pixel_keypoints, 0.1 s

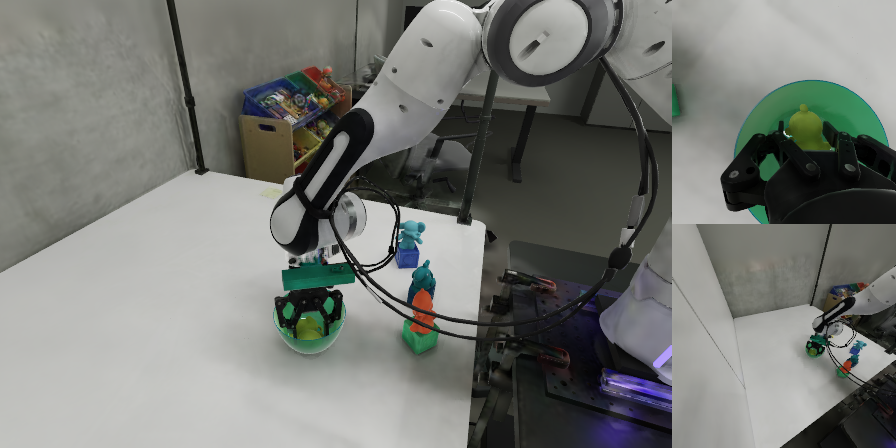R -53 242 767, 4 98 17, -97 8 -21, 63. Camera 641, 0 -85 -53

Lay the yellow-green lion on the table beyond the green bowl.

R472590500495667500454675497
